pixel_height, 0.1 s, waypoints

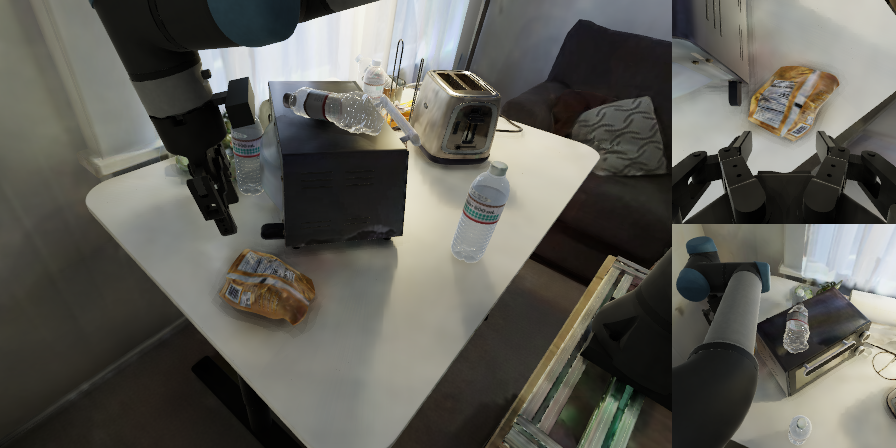R -132 315 414, 22 98 2, 18 -2 -98, 65. Camera 476, 4 62 78, 100 -6 0

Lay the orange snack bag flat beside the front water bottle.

R193243100503521496501
